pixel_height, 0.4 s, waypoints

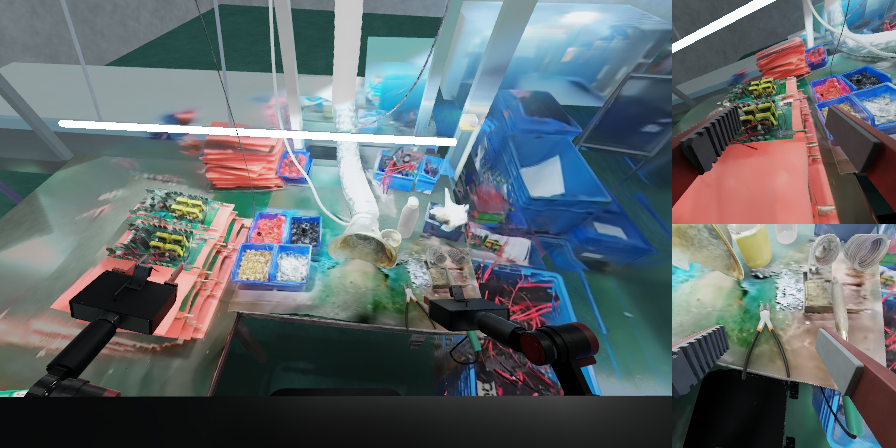R 280 695 309, -15 77 62, 99 13 9, 70. L -404 549 328, 1 37 93, 94 30 -13, 70. Base. Camera 817, 0 77 64, 100 0 0

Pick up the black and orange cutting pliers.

R417302049489490485500 L162266268500500500500 B500500500
